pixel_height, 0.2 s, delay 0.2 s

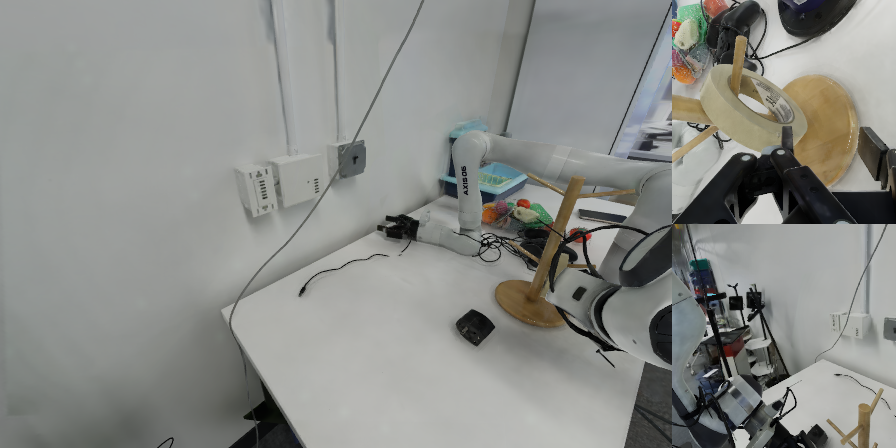R 478 437 416, 41 58 70, 15 71 -68, 52. Camera 553, -2 48 88, 100 5 0

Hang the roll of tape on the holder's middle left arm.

R564293134485508475501
